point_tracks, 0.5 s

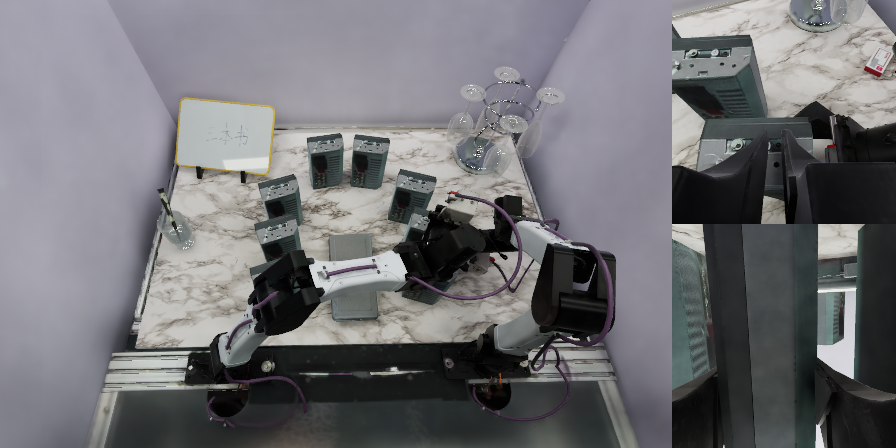R 247 34 948, -75 10 65, -31 82 -49, 59. L 249 -13 866, 30 -67 68, 95 28 -14, 13. Camera 940, 1 -50 -87
0: (479.5, 233.1, 0.870)
1: (435.3, 224.6, 0.968)
2: (429.6, 250.2, 0.929)
10: (436.7, 256.1, 0.785)
11: (449.5, 220.6, 0.864)
12: (435.4, 216.6, 0.869)

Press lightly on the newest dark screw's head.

0: (479.5, 233.1, 0.870)
1: (434.9, 226.3, 0.965)
2: (430.0, 248.3, 0.932)
10: (435.5, 256.5, 0.789)
11: (447.8, 221.1, 0.868)
12: (434.5, 217.4, 0.873)
